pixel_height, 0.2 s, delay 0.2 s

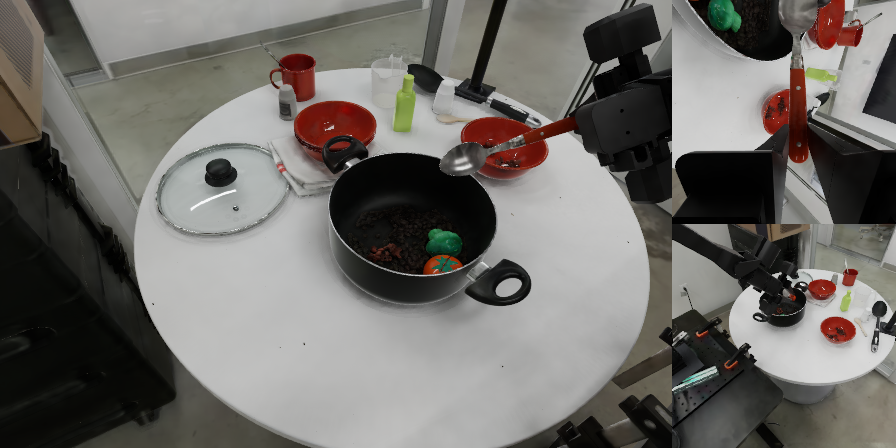R 291 268 387, -19 71 68, -37 -69 62, 13. Camera 519, 0 76 65, 100 0 0

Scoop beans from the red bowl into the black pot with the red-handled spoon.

R635104279491513513487
